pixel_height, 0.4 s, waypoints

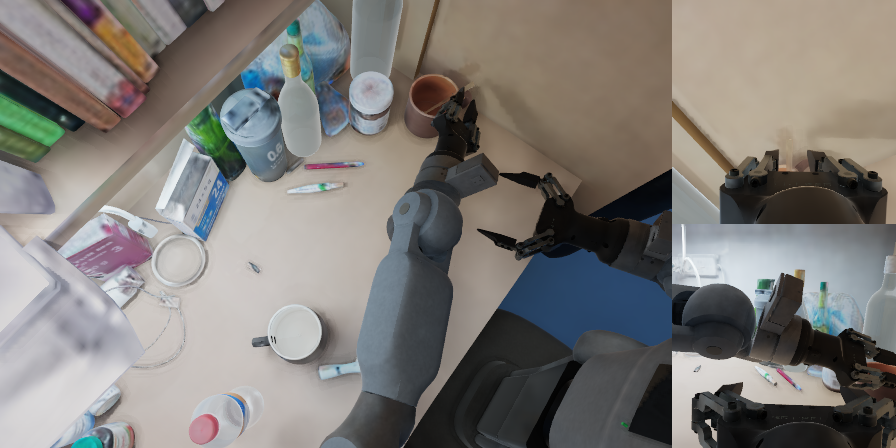R 241 654 237, -88 23 42, 44 1 90, 103. L 234 682 447, 35 28 89, 70 56 -45, 31. Camera 800, -1 96 29, 100 1 0

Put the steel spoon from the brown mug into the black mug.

L464091106498499501499
